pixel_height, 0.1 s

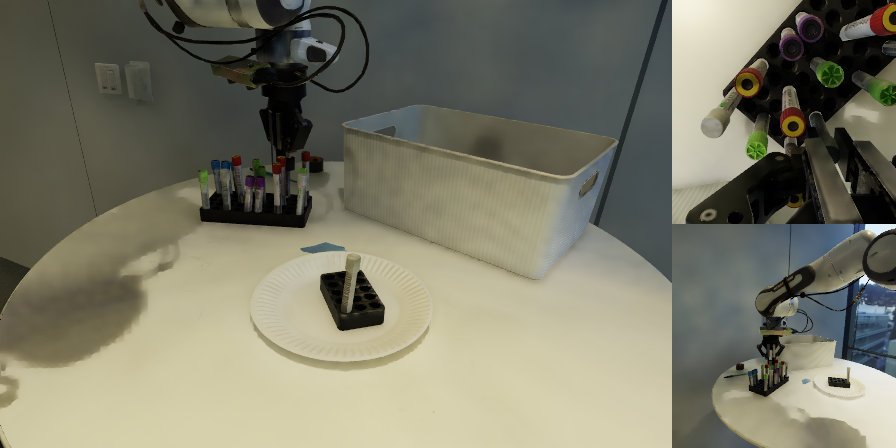R -84 256 776, 0 100 -1, -61 0 80, 17. Camera 346, 1 44 90, 100 -3 0

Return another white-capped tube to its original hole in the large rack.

R285165085500500500484
